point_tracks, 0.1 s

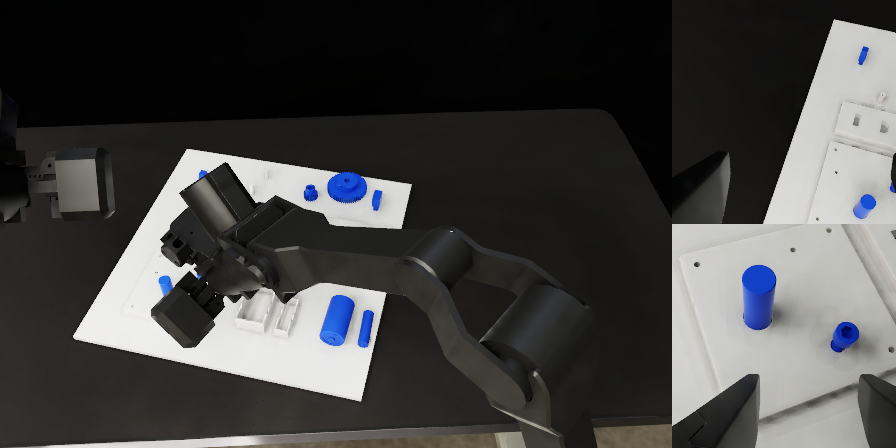R -162 70 802, -50 19 85, 57 -66 48, 34. L -295 -40 626, -6 -13 99, 100 -5 6, 57. Camera 716, -1 -68 -73
0: (242.5, 267.1, 0.701)
1: (191.5, 295.5, 0.789)
2: (220.6, 264.8, 0.815)
10: (-27.8, 194.1, 0.508)
11: (73.6, 181.5, 0.629)
12: (-7.6, 185.0, 0.624)

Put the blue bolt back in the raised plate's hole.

0: (221.6, 278.5, 0.715)
1: (163.7, 294.1, 0.798)
2: (195.5, 267.0, 0.826)
10: (-27.4, 193.9, 0.508)
11: (74.2, 181.4, 0.629)
12: (-8.3, 185.0, 0.624)
